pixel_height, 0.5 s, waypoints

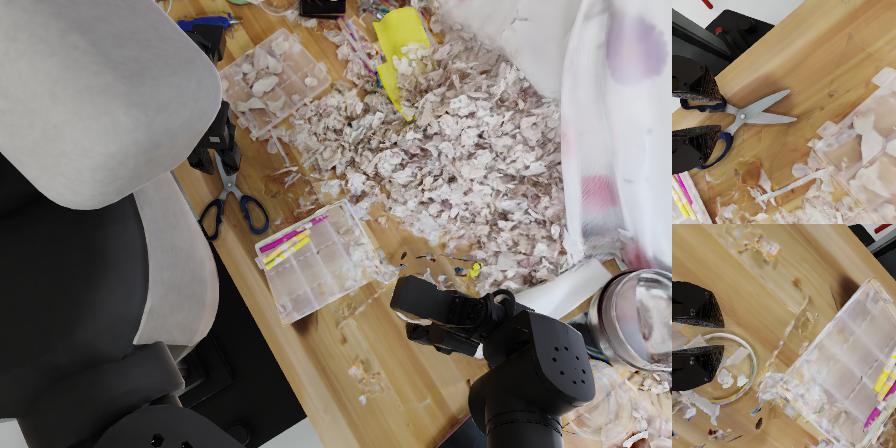R 128 913 76, -32 94 12, 33 -1 94, 17. L -196 866 319, -1 99 -15, 100 0 -8, 21. Camera 943, 0 97 25, 100 0 0

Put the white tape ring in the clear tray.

R412320015499500500499 L220170077500500500501
